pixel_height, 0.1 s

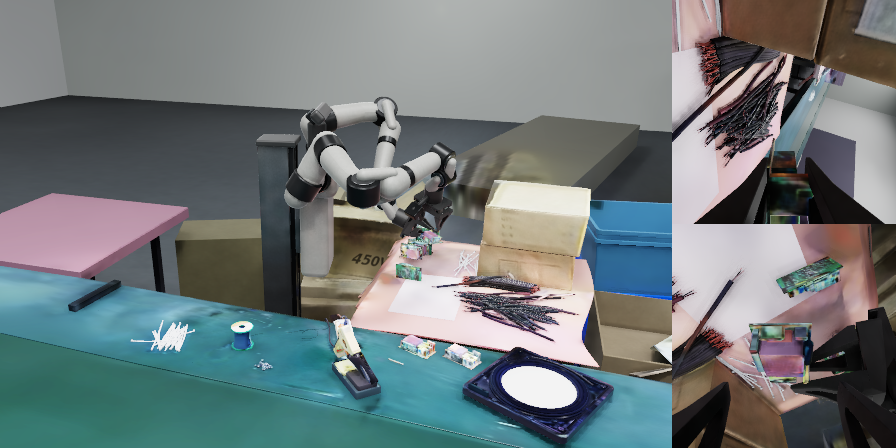R 293 637 1758, 1 95 30, -69 -22 69, 66. L 314 702 1830, 86 33 -39, 37 -93 1, 22. Base. Camera 863, 0 34 94, 100 0 0

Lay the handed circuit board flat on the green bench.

R430223221500500500502 L434233164499503496485 B500500500
